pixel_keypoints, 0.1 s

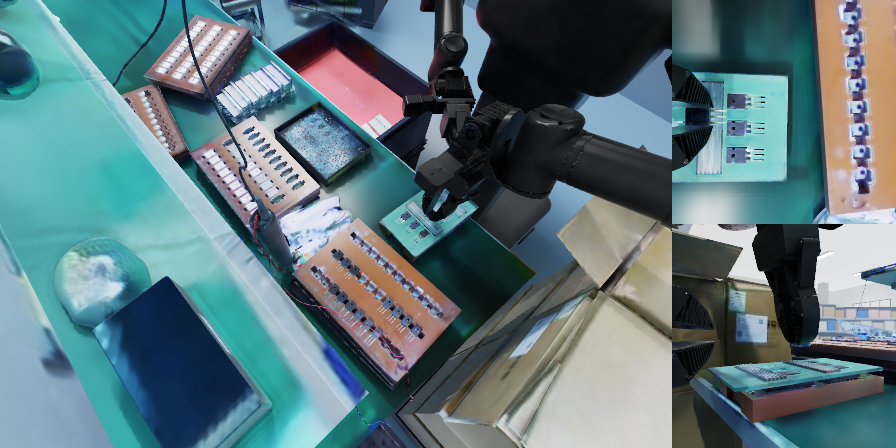R 291 -145 837, 0 89 -46, 1 46 89, 9. L 209 -27 778, -16 56 81, -62 -70 37, 15. Camera 757, -1 -46 -89

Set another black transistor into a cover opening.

R618347500628400496623413504 L626415516599466512606476518
